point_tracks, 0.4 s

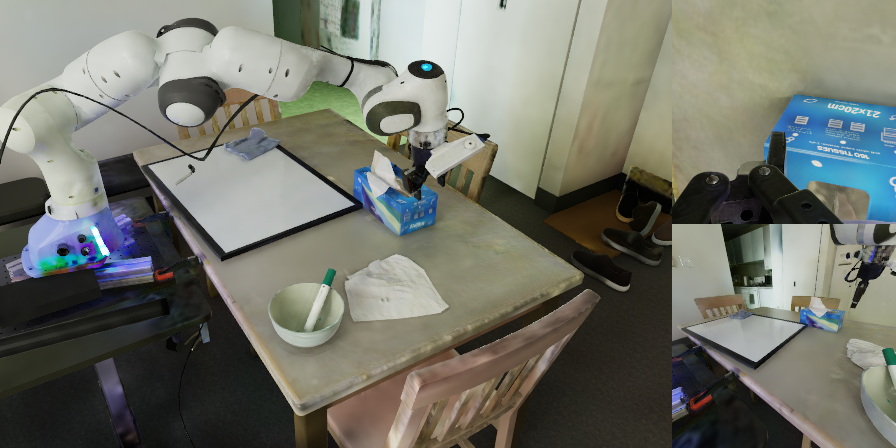R 228 -83 1356, 15 66 74, -84 48 -26, 69. Camera 822, 0 -84 -55
0: (428.1, 153.0, 1.267)
1: (444.0, 181.7, 1.367)
2: (415.1, 198.7, 1.344)

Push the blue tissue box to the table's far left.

0: (425.6, 172.9, 1.300)
1: (441.8, 199.1, 1.399)
2: (413.4, 216.4, 1.377)
